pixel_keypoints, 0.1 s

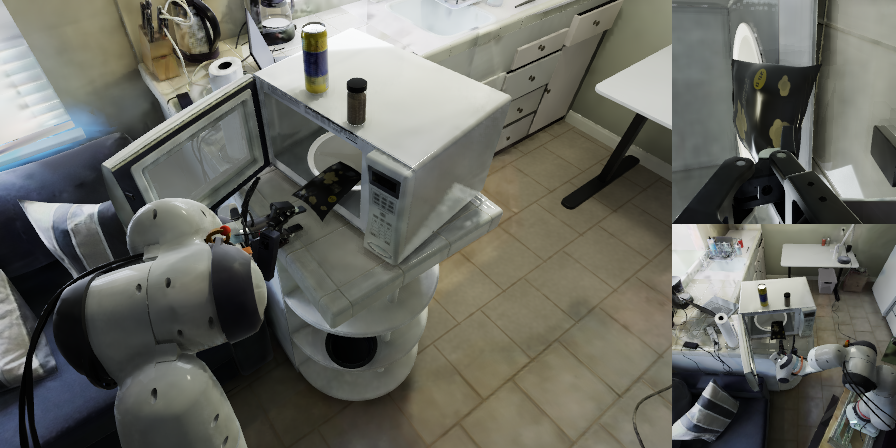R -92 -14 1103, 72 -28 63, -20 79 58, 53. Camera 864, -1 -66 -75

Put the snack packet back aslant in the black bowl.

R425505505465469504461498502
